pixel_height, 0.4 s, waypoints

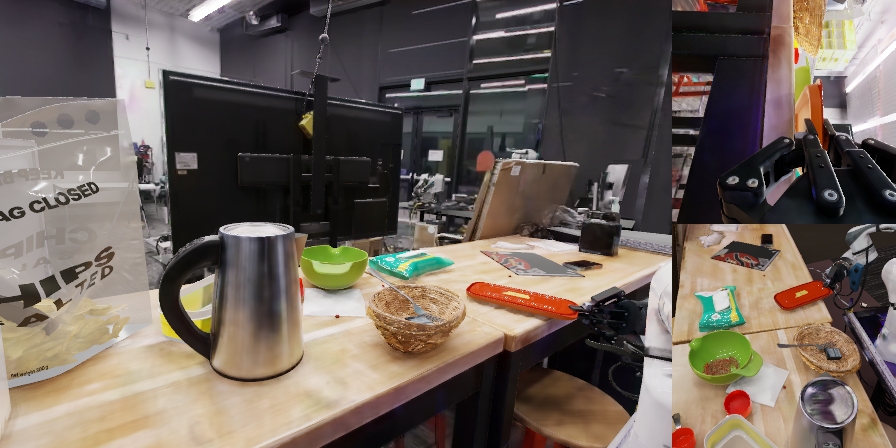R 554 305 718, -99 0 16, 0 -100 -1, 12. Camera 323, 1 17 99, 100 -4 0

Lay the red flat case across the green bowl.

R583278099498499500489
